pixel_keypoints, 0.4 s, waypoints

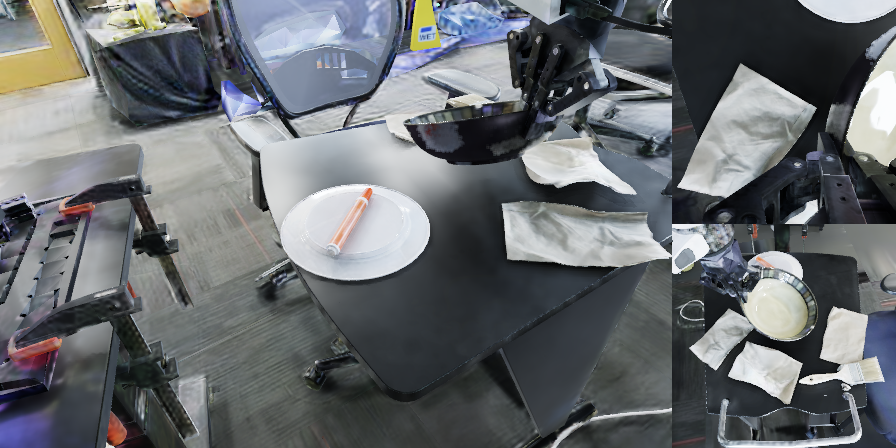R 214 -108 467, 0 70 72, -31 -68 66, 7. Camera 350, -7 -78 -63

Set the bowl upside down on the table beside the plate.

R653100604669246490657248491
